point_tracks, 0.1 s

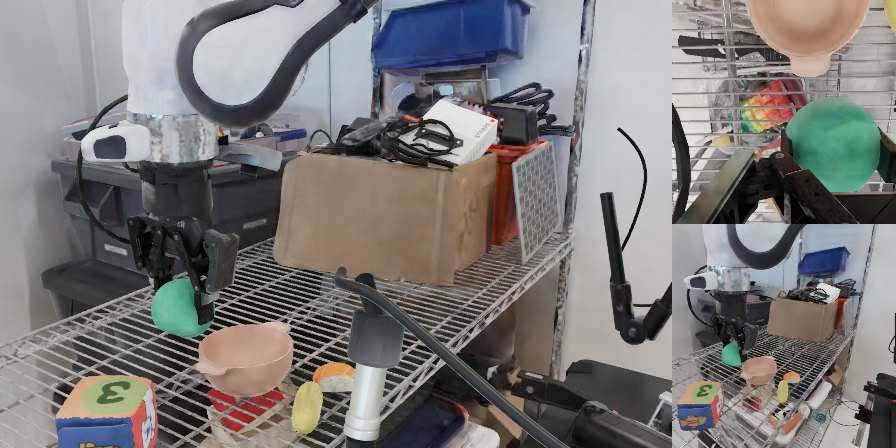R -167 92 742, -2 95 30, 82 19 -53, 58. Camera 447, 0 -96 -28
0: (178.4, 202.6, 0.705)
1: (159.8, 299.0, 0.763)
2: (209.7, 316.9, 0.721)

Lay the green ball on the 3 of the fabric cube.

0: (112.8, 215.4, 0.663)
1: (112.2, 323.1, 0.707)
2: (135.2, 332.2, 0.686)
